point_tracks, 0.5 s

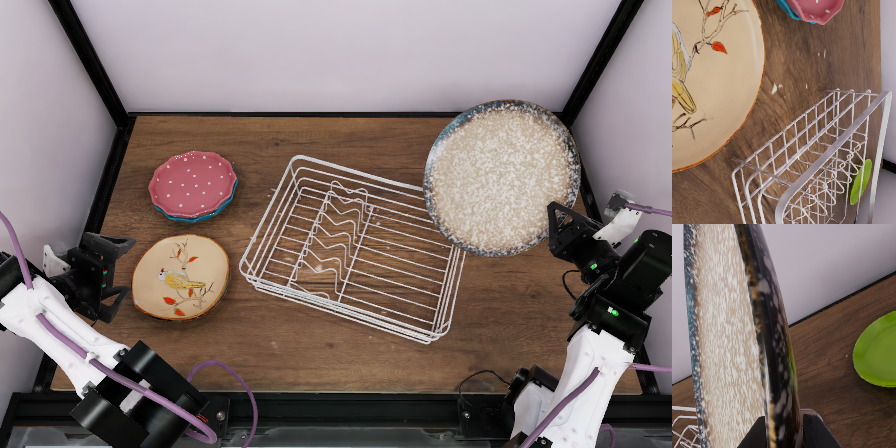R 361 -23 800, -23 -70 67, 81 25 53, 9. L -353 72 819, 35 -25 90, 25 -90 -35, 87. Camera 935, -1 -54 -84
0: (600.8, 265.7, 0.719)
1: (552.3, 207.4, 0.792)
2: (562.2, 211.9, 0.808)
10: (63.8, 294.2, 0.711)
11: (128.3, 238.4, 0.800)
12: (121.8, 294.1, 0.838)

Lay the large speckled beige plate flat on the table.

0: (626.0, 302.1, 0.726)
1: (582.7, 240.6, 0.804)
2: (586.3, 246.2, 0.816)
10: (63.8, 294.4, 0.711)
11: (128.4, 238.3, 0.800)
12: (121.7, 294.4, 0.838)
